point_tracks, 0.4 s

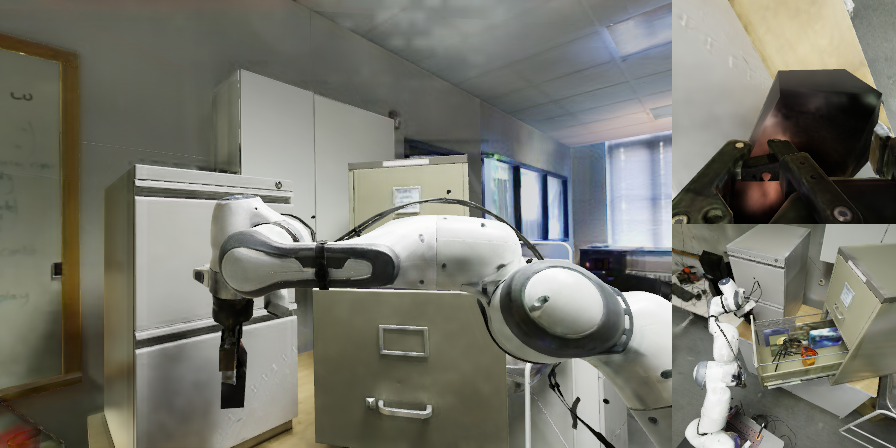R -209 287 650, -11 97 22, 17 23 -96, 53. Camera 545, -2 -100 2
0: (233.1, 313.6, 0.624)
1: (232.9, 357.3, 0.685)
2: (227.9, 381.5, 0.615)

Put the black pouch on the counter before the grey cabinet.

0: (221.6, 342.4, 0.618)
1: (221.8, 389.9, 0.663)
2: (217.7, 406.9, 0.619)
